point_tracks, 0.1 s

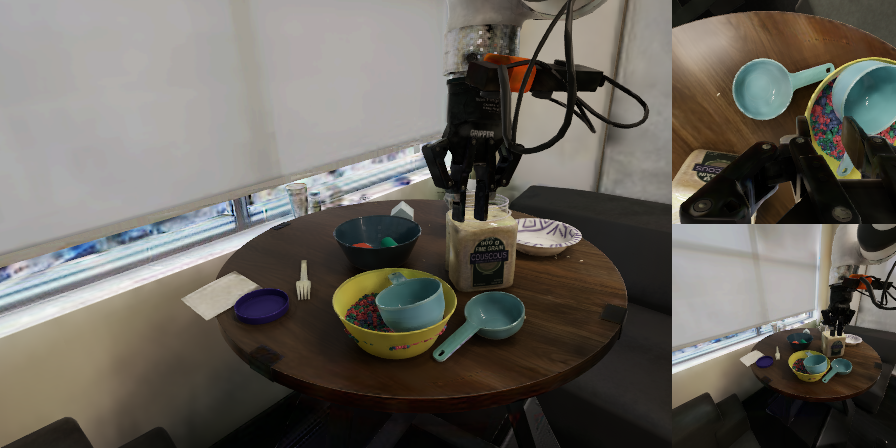R 175 -16 542, 0 98 21, -96 6 -27, 31. Camera 386, -8 -93 -36
0: (476.2, 116.9, 0.517)
1: (486.8, 210.6, 0.549)
2: (452.9, 212.7, 0.535)

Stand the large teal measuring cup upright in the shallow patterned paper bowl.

0: (436.0, 137.1, 0.528)
1: (459.4, 227.5, 0.549)
2: (422.2, 231.3, 0.547)
